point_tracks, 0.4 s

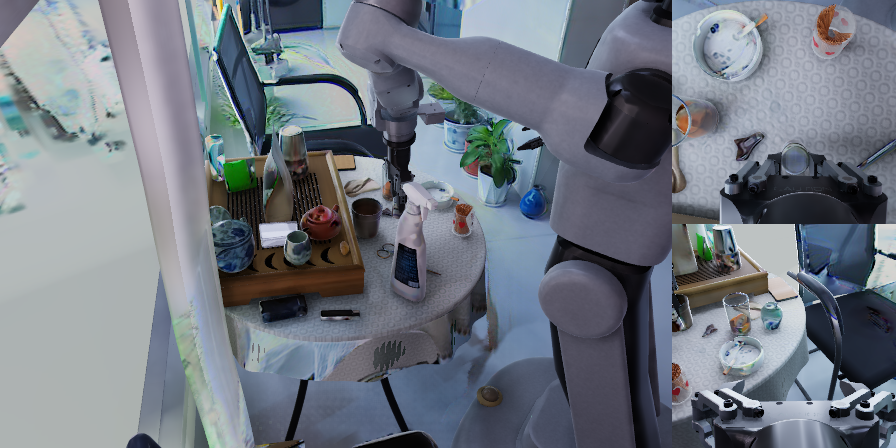R 441 -202 1445, -76 31 57, 34 -56 75, 101. L 142 -43 1362, 6 75 66, 27 62 -73, 28. Camera 867, -1 -80 -61
0: (568.7, 119.2, 1.376)
1: (516.9, 151.6, 1.399)
2: (522.4, 128.4, 1.490)
10: (398.9, 161.6, 1.283)
11: (402.4, 211.3, 1.345)
12: (394.9, 198.5, 1.380)

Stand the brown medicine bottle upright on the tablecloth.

10: (397.9, 172.2, 1.300)
11: (400.1, 218.2, 1.368)
12: (395.7, 210.8, 1.389)
